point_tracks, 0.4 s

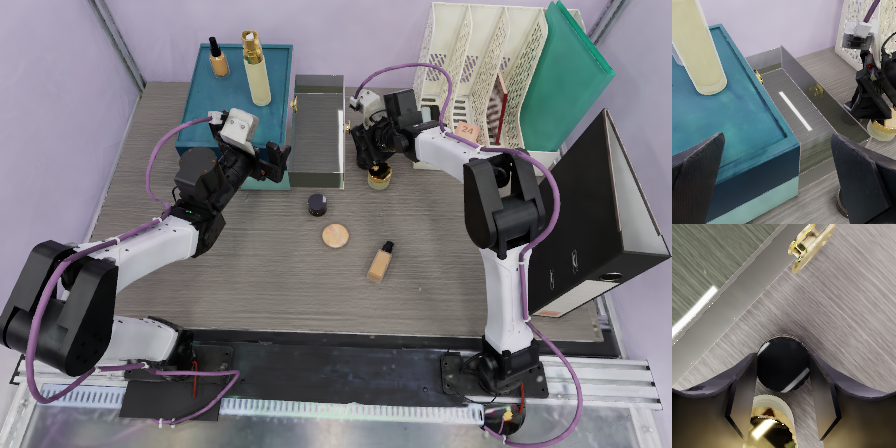R 75 -177 1002, -50 -15 85, 73 -60 33, 43. L -136 -168 803, 45 -78 43, 89 42 -17, 85. Camera 834, 1 -48 -88
0: (396.8, 152.4, 0.899)
1: (357.1, 159.6, 0.991)
2: (375.1, 145.6, 1.012)
10: (233.5, 184.0, 0.751)
11: (290.4, 149.7, 0.794)
12: (245.0, 129.2, 0.811)

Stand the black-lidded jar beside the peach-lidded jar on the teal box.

0: (401.0, 142.3, 0.860)
1: (366.0, 147.7, 0.959)
2: (371.9, 143.3, 0.966)
10: (244.3, 206.4, 0.751)
11: (304.5, 174.4, 0.785)
12: (261.2, 148.0, 0.803)
